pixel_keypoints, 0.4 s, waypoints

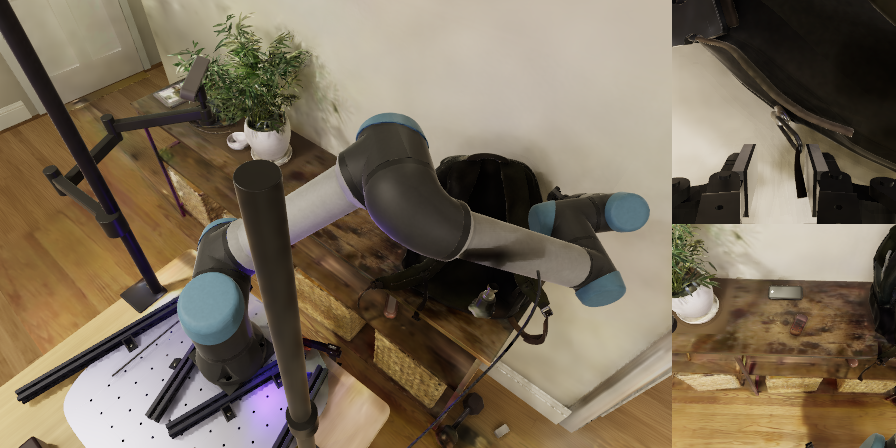R 571 -41 1056, 8 -6 99, -70 -71 1, 26. Camera 1378, 0 -65 -76

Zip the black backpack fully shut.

R766477388745487401729463402
